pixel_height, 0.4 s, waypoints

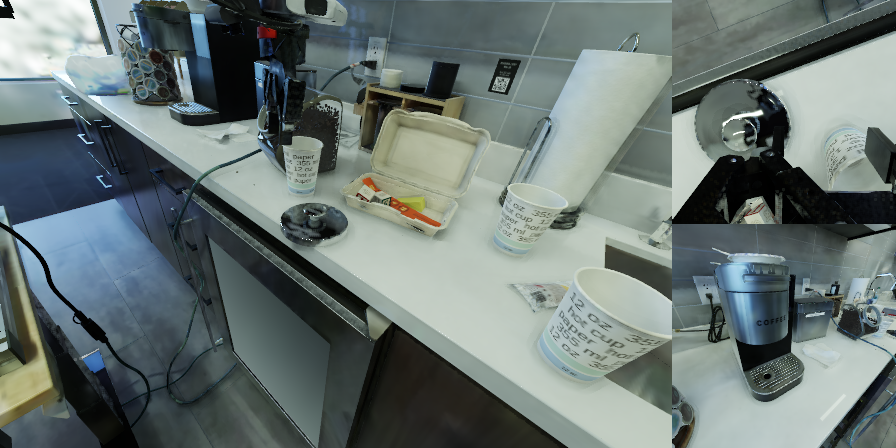R -88 150 489, -6 100 -4, -46 1 89, 63. Camera 302, 5 56 83, 100 -9 0

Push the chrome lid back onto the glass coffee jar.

R313177101481504541500
